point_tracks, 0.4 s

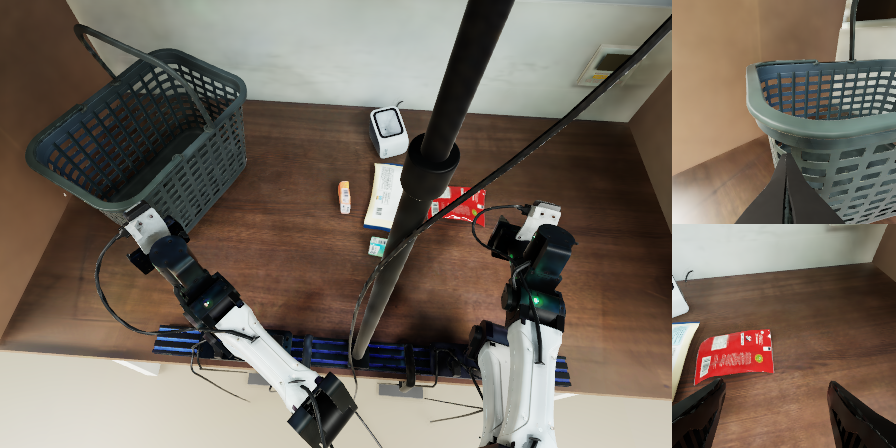R 378 3 827, 26 -54 80, 96 26 -13, 65. L -376 -5 751, -73 -57 37, 68 -63 37, 0. Camera 913, 1 -50 -87
0: (525.6, 261.2, 0.731)
1: (497.9, 220.2, 0.832)
2: (539.7, 230.9, 0.821)
10: (173.1, 260.3, 0.707)
11: (140.5, 218.1, 0.755)
12: (131.3, 224.9, 0.748)

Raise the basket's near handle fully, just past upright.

0: (525.6, 261.2, 0.731)
1: (497.8, 220.2, 0.832)
2: (539.7, 231.0, 0.821)
10: (170.2, 260.8, 0.703)
11: (137.0, 218.0, 0.749)
12: (127.6, 224.7, 0.742)
